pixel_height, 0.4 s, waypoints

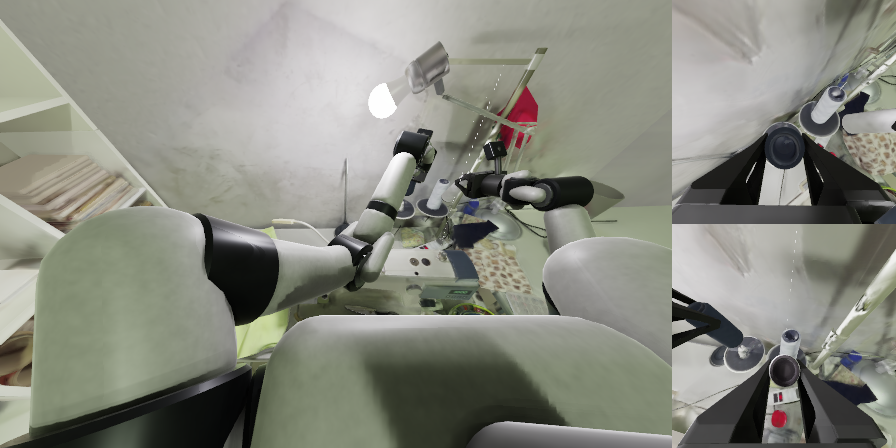R 401 336 511, -19 47 86, 98 0 21, 30. L 257 340 569, 41 65 64, 85 0 -53, 41. Base. Camera 695, 0 72 70, 100 0 0

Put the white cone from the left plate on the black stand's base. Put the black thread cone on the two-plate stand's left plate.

R463182359500500500470 L411179333490500506459 B500500500
